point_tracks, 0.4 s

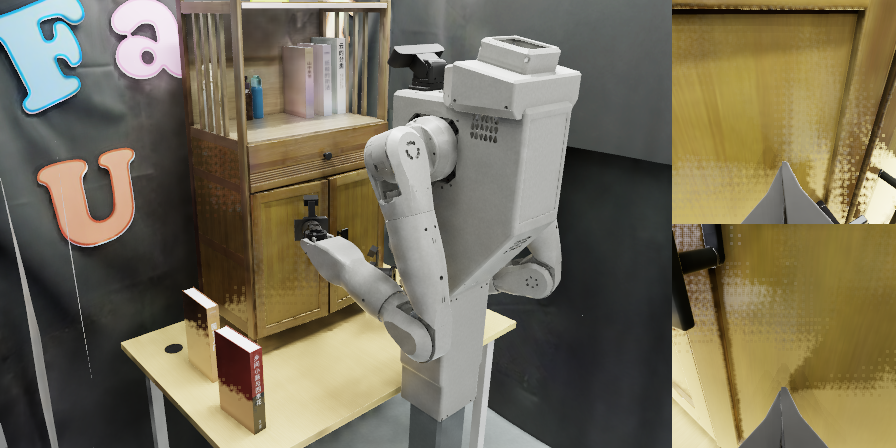R 49 174 2042, -95 -2 33, 31 -33 89, 0. L -87 -7 1858, -14 -27 95, 99 -5 14, 0. Camera 1067, 0 -94 -34
0: (384.1, 276.2, 2.003)
1: (349.4, 275.5, 2.033)
2: (351.1, 273.2, 2.051)
10: (312.5, 232.5, 1.743)
11: (311.6, 221.5, 1.859)
12: (305.3, 221.8, 1.856)

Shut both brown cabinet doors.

0: (380.9, 274.9, 2.009)
1: (346.6, 274.1, 2.041)
2: (348.4, 271.8, 2.059)
10: (311.1, 231.4, 1.754)
11: (309.6, 220.6, 1.869)
12: (303.3, 220.9, 1.866)
